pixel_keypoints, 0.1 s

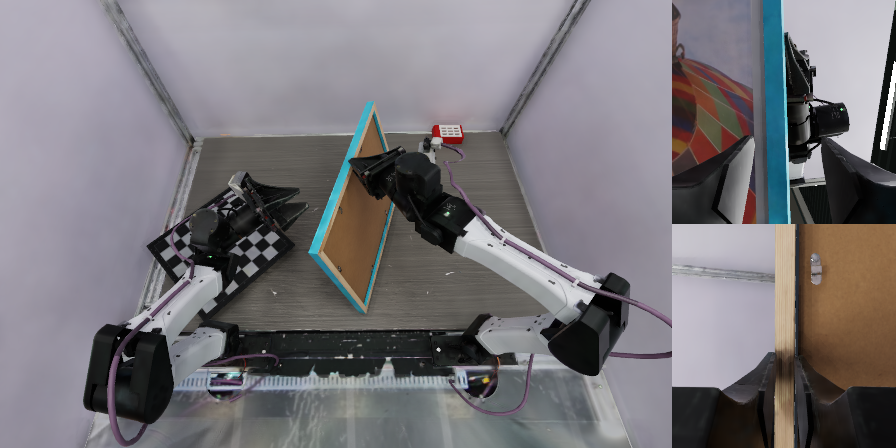R 46 -132 692, -38 -65 66, 37 55 75, 14. L -82 -54 671, 80 -59 12, -26 -52 -82, 49. Camera 856, -2 -50 -87

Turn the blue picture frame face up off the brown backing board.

R545459505513407505516417490 L428510513466442509478474513
